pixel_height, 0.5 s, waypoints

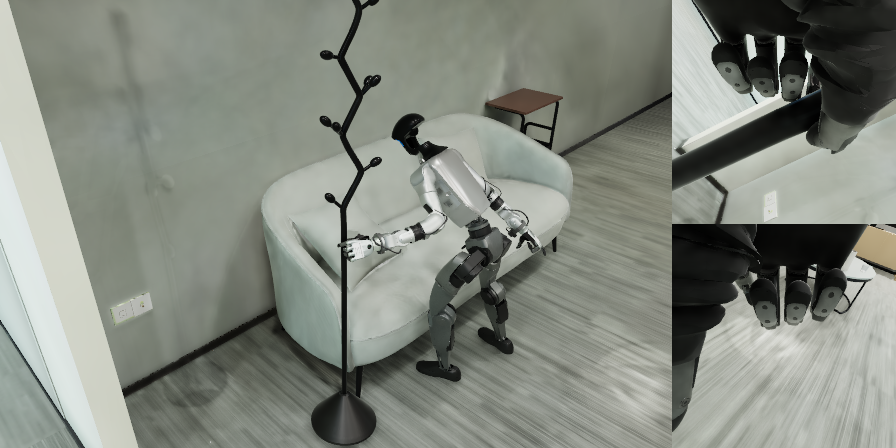R 784 1341 2081, -13 99 11, -86 -17 48, 91, tips -27 -51 133, -35 -166 122, -3 -86 83, 11 -90 81, 23 -97 75. L -12 1065 1742, -80 2 60, -60 -1 -80, 14, tips 7 88 130, 6 117 135, 9 90 84, 21 93 81, 32 98 73. Camera 1915, -1 49 87, 100 3 0

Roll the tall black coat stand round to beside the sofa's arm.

R529253574 L337248846504498500486t500500500i500499500m500500500
